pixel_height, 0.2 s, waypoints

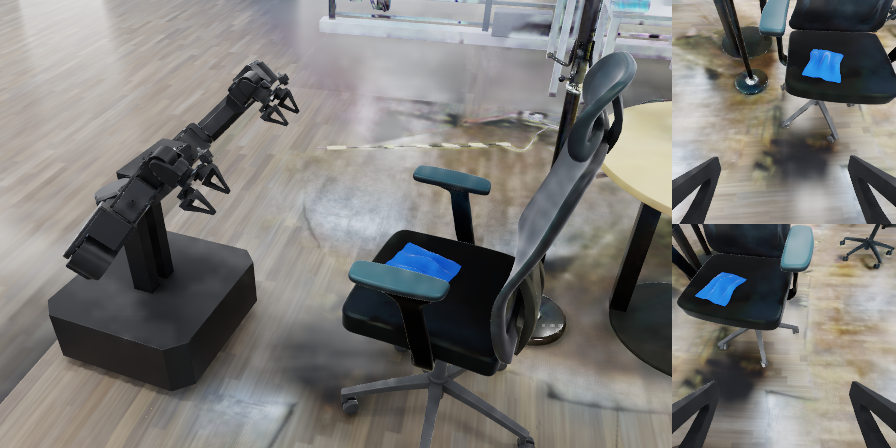R -303 843 1341, 80 58 -17, -21 1 -98, 99. L -150 846 1863, 77 59 -24, -30 -1 -95, 99. Base. Camera 1208, 0 56 83, 100 0 0

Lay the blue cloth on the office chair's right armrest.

R219200365500499499500 L290116362500500501500 B516511495
